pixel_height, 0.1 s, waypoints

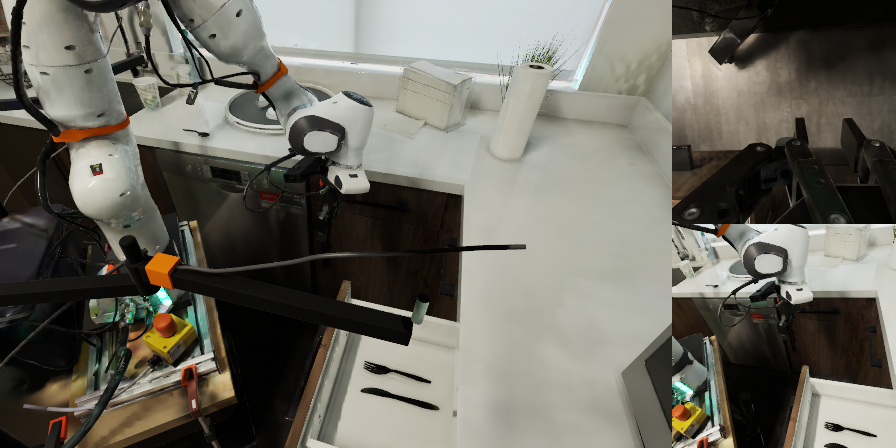R -31 612 681, -23 97 -8, 34 16 93, 30. Camera 615, 0 65 76, 100 0 0

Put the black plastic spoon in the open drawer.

R303209025496504503499
